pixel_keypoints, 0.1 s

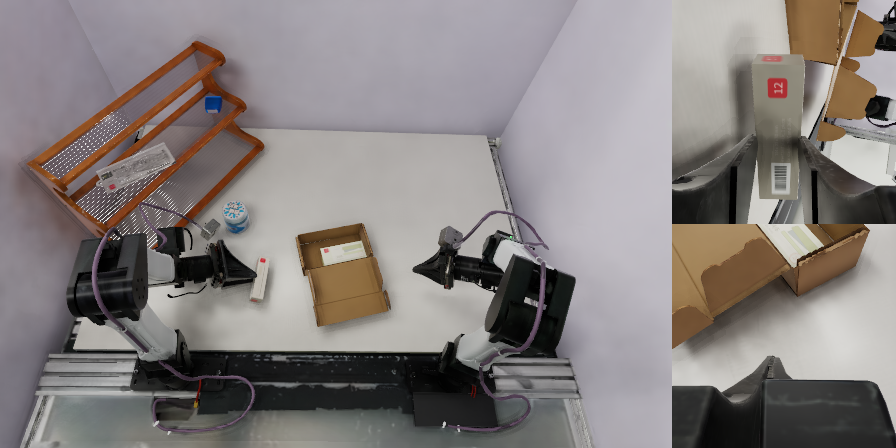R 197 107 980, -92 -12 37, 31 -80 51, 0. L -213 126 1002, 87 -8 48, 39 -46 -80, 30. Camera 969, 5 -52 -85

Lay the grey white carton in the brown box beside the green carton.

R633579500580572500582561500 L364588504417572509412581500
